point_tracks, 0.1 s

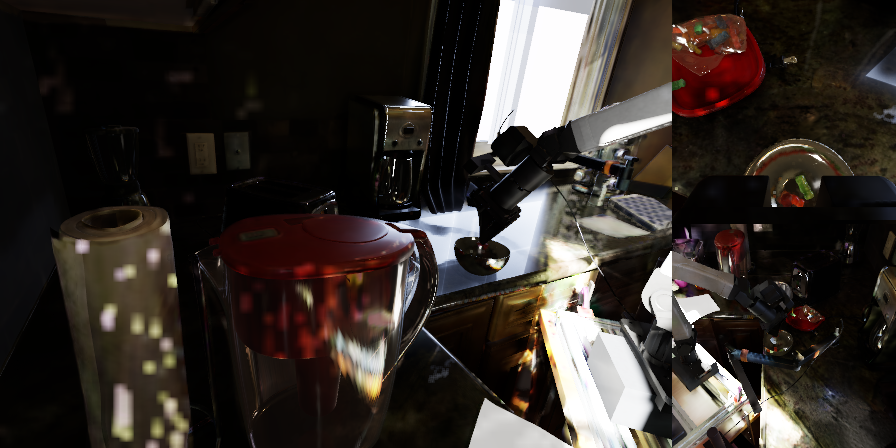R 332 35 795, -43 60 67, 70 -25 67, 6. Camera 398, 4 -93 -36
0: (528.8, 205.5, 0.714)
1: (483.2, 241.4, 0.787)
2: (488.1, 238.2, 0.804)

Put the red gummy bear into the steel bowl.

0: (518.0, 222.0, 0.741)
1: (477.5, 258.0, 0.810)
2: (481.6, 255.1, 0.825)
